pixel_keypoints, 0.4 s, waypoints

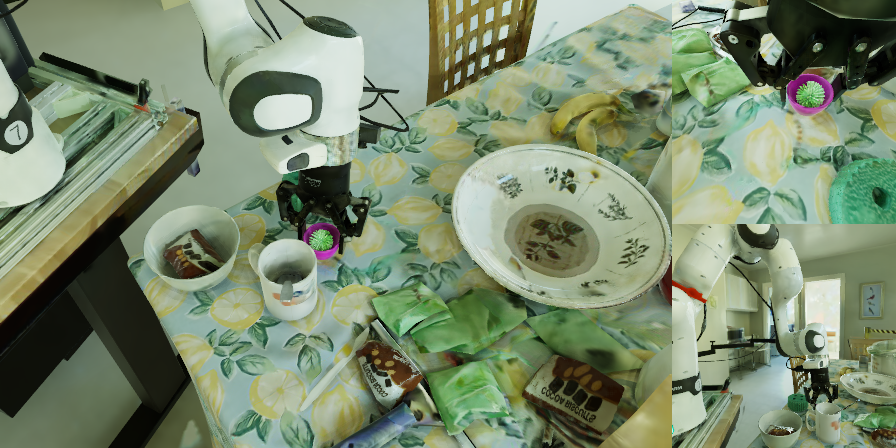R -22 29 889, -4 78 63, -96 -20 18, 59. Camera 749, 0 -63 -77

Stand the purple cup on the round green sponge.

R475306501487412507463410493
